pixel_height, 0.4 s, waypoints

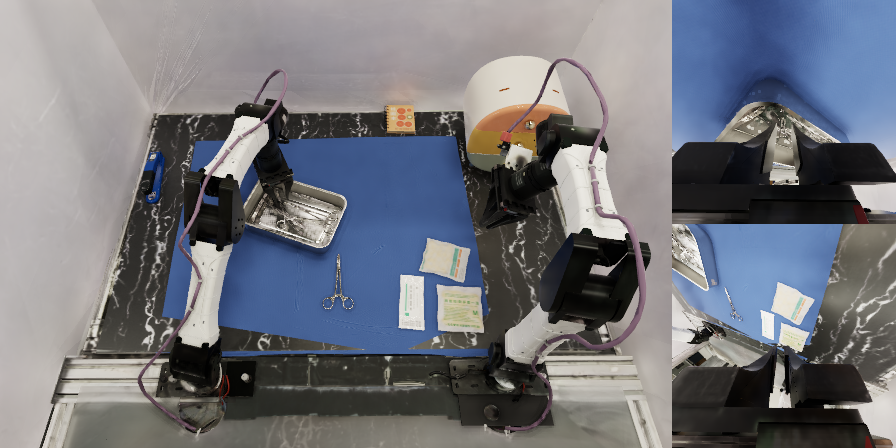R 301 773 458, -42 89 15, 91 42 1, 13. L -162 909 617, 0 100 1, 93 -1 38, 22. Camera 944, -2 86 50, 100 2 0

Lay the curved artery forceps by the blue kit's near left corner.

R488220171500500500499 L280199022497500501500
